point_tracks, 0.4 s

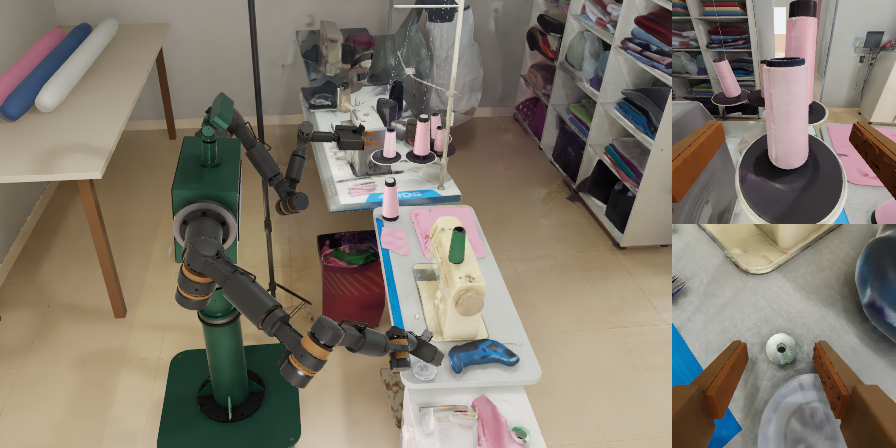R 258 370 1734, 40 35 85, 79 34 -51, 38. L 150 -335 2374, 98 1 17, 14 56 -82, 72. Camera 1310, 0 -83 -56
0: (414.0, 345.7, 1.632)
1: (417.4, 348.5, 1.749)
2: (434.9, 357.6, 1.720)
10: (344.3, 137.6, 2.353)
11: (376.6, 143.8, 2.336)
12: (372.1, 133.4, 2.411)

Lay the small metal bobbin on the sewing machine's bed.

0: (414.4, 346.1, 1.636)
1: (417.9, 348.9, 1.753)
2: (435.0, 357.9, 1.724)
10: (344.3, 137.6, 2.353)
11: (376.6, 143.8, 2.336)
12: (372.1, 133.4, 2.412)
